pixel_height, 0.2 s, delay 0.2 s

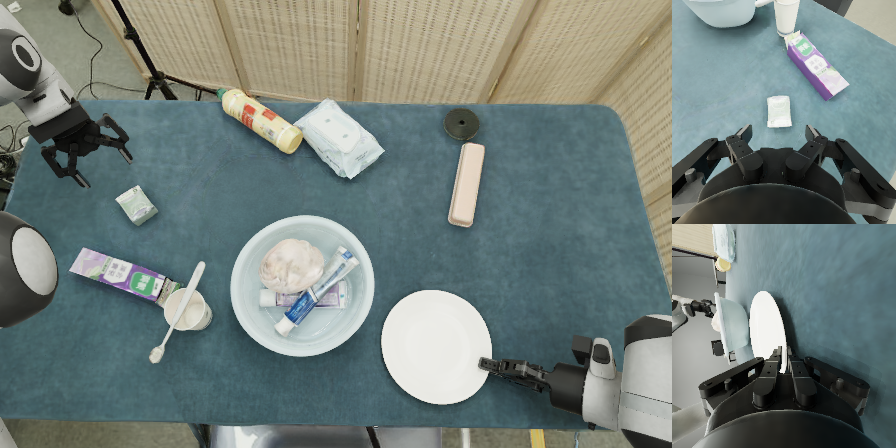R 289 825 45, -77 57 29, 53 82 -21, 7. L -459 760 415, 28 88 -38, -80 0 -60, 85. Camera 851, 0 93 37, 100 0 0

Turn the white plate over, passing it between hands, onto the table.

R492366026500500499515 L111175081500499500501
